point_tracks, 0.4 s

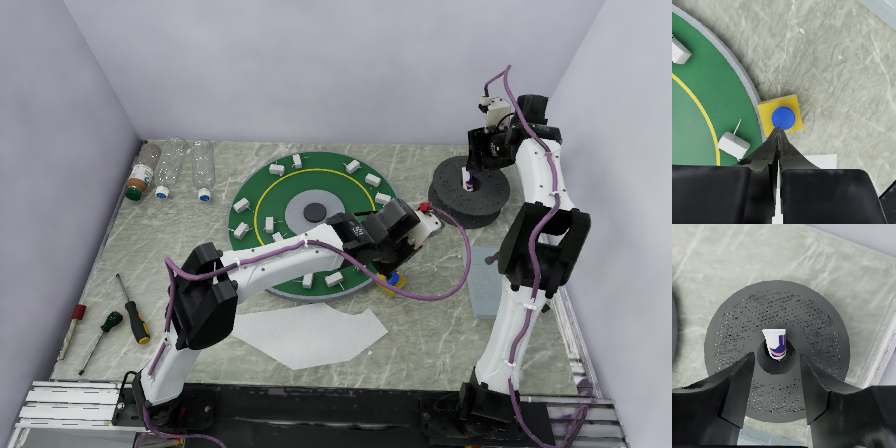R 356 -153 974, -21 -14 97, 95 -26 17, 47. L 130 87 849, 53 15 84, 53 71 -46, 0. Camera 867, 0 -54 -84
0: (508.7, 161.8, 0.858)
1: (466.0, 165.9, 0.968)
2: (489.9, 159.7, 0.980)
10: (370.5, 259.4, 0.749)
11: (398.1, 267.1, 0.845)
12: (392.7, 260.1, 0.854)

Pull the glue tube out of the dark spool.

0: (508.7, 161.9, 0.858)
1: (466.2, 165.9, 0.968)
2: (489.7, 159.7, 0.980)
10: (372.5, 261.4, 0.753)
11: (400.9, 269.3, 0.847)
12: (395.6, 262.3, 0.857)
